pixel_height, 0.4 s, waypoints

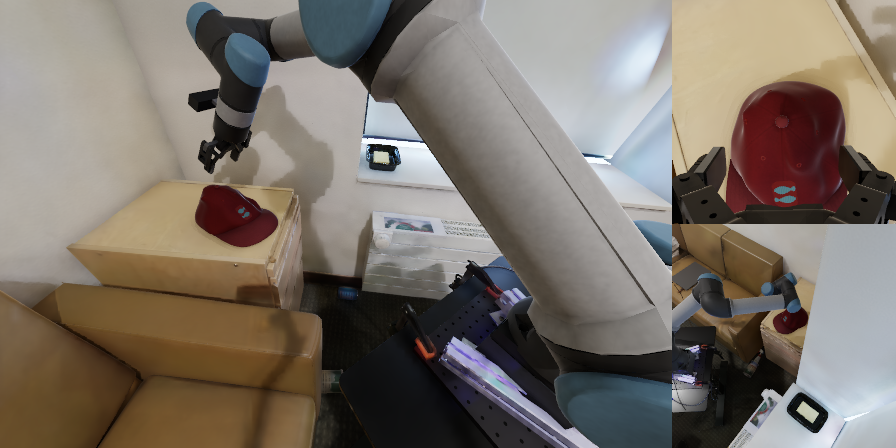R -289 287 582, -47 85 23, 43 0 90, 78. Camera 500, 3 64 77, 100 -5 0

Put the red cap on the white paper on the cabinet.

R224155240501500501506
